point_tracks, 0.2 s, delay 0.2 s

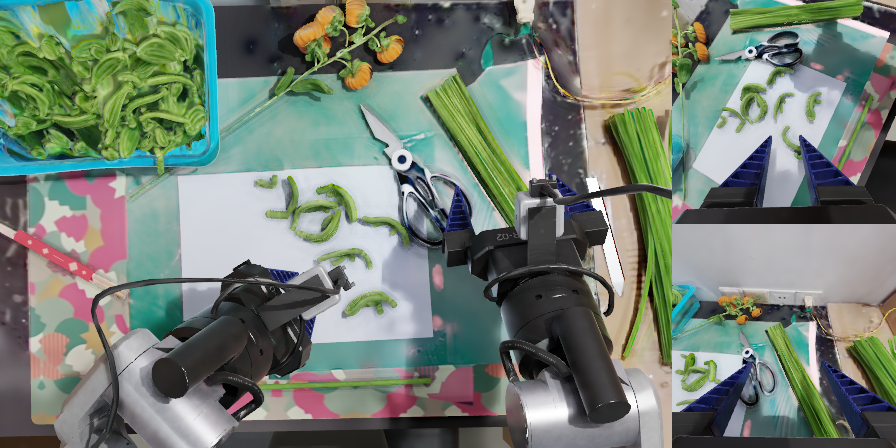R 187 -41 924, -12 -77 63, 99 -14 2, 103. L -38 78 954, 43 -27 86, 52 86 1, 42. Camera 1020, 0 -5 -100
0: (535.8, 274.4, 0.849)
1: (450.8, 194.9, 0.923)
2: (561.0, 178.9, 0.925)
10: (247.9, 332.8, 0.851)
11: (317.0, 316.0, 0.955)
12: (289.0, 269.7, 0.954)

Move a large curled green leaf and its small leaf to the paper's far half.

10: (288.3, 320.4, 0.853)
11: (347.2, 318.6, 0.960)
12: (328.2, 268.9, 0.960)
